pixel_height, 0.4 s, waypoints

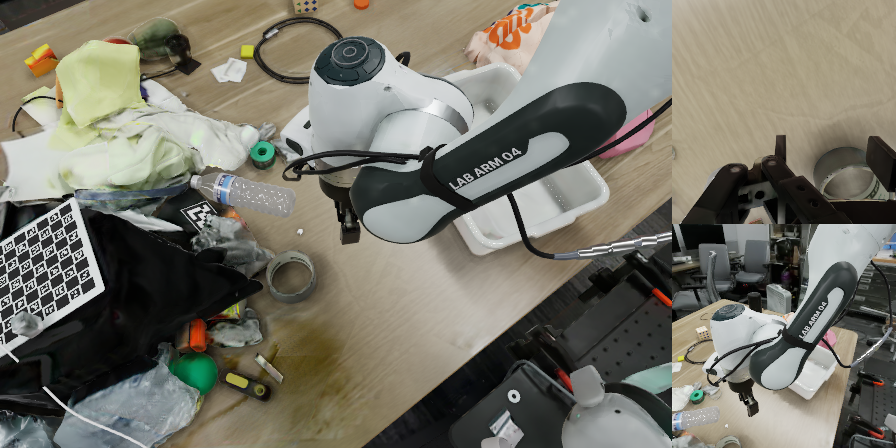R 13 673 350, 1 100 2, 15 1 -99, 60. Camera 794, 0 89 45, 100 0 0

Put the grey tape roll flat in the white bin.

R291288089498507501501
